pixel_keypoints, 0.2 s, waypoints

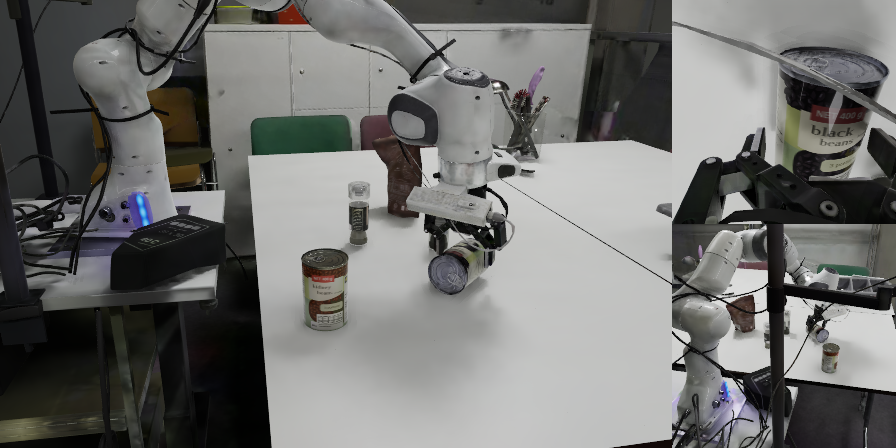R 235 64 1003, 11 85 51, -82 -21 54, 87. Camera 465, -1 -93 -36

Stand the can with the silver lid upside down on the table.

R639450542659557503602535508
